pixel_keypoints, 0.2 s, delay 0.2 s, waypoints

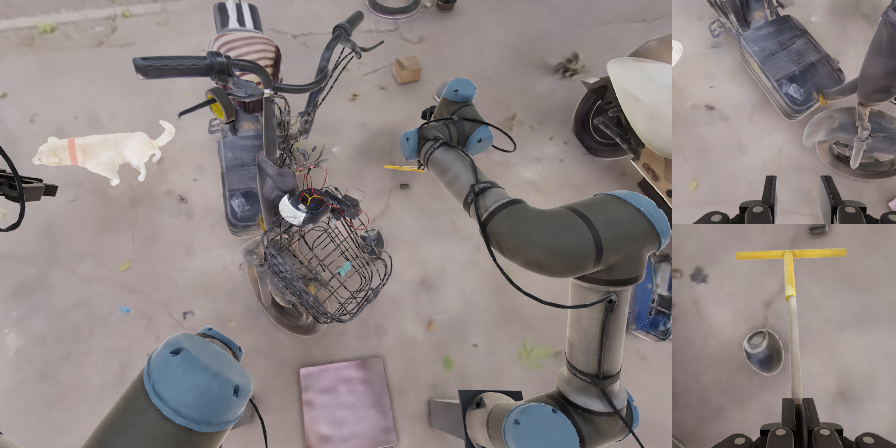R 285 -196 1131, -9 45 89, 99 11 4, 8. L -533 -67 614, 18 1 98, 92 35 -17, 32. Camera 1467, 0 -43 -90

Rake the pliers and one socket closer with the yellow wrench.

R597388679585414667590414666 L133430500218451501198439499
